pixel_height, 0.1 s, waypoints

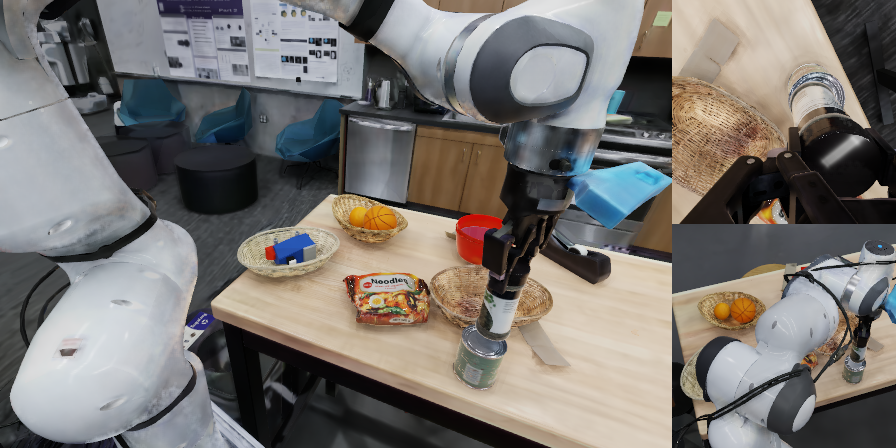R 244 299 384, 1 100 -1, -81 0 -59, 50. Camera 497, 1 49 87, 100 -2 0

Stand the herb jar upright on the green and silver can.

R508278197500500502460
